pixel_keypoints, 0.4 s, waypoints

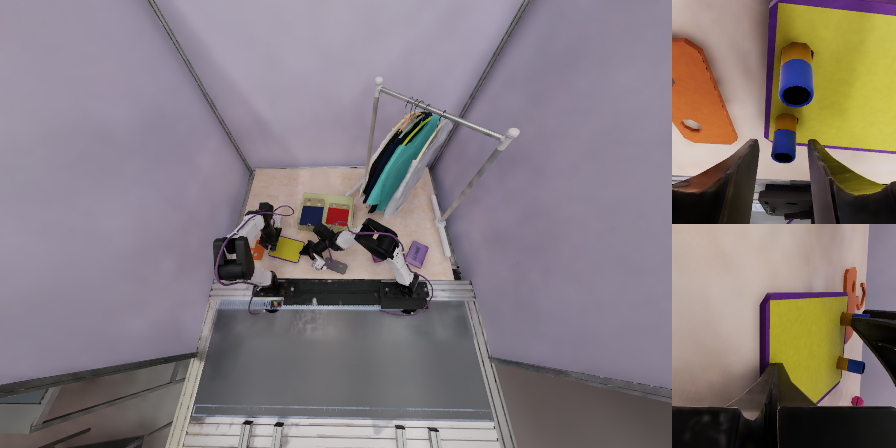R -172 150 996, -79 57 22, -54 -50 -68, 0. L -325 117 988, -6 46 89, 99 16 -1, 35. Camera 962, -3 -47 -88

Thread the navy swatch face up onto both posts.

R485522470467542475464540475 L427516468443535465426531471
